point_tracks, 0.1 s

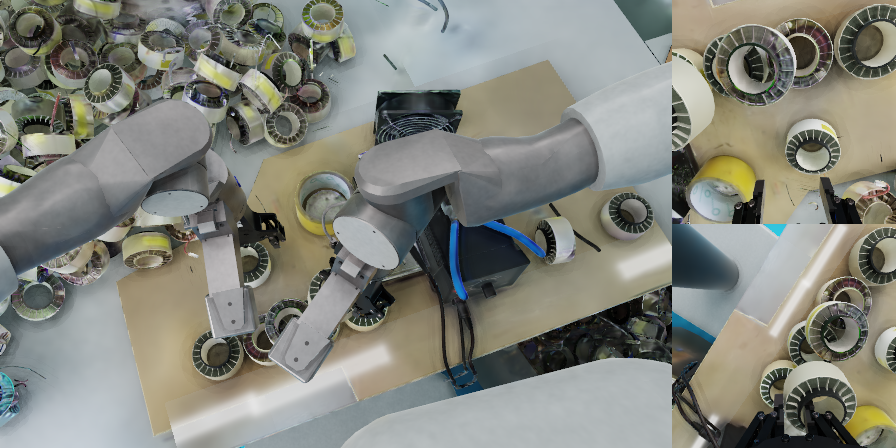R 19 99 732, -9 44 89, -80 -57 19, 17. L -110 28 779, 11 33 94, -98 21 4, 51. Camera 832, 0 -37 -93
0: (364.0, 267.4, 0.624)
1: (363.0, 311.9, 0.728)
2: (339.0, 294.4, 0.735)
10: (227.5, 213.2, 0.667)
11: (227.3, 250.2, 0.781)
12: (279.4, 239.2, 0.778)

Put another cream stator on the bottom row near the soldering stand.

0: (361.2, 280.2, 0.620)
1: (364.1, 311.2, 0.730)
2: (350.3, 303.1, 0.733)
10: (244.4, 210.7, 0.691)
11: (231.7, 248.3, 0.801)
12: (283.8, 240.6, 0.804)
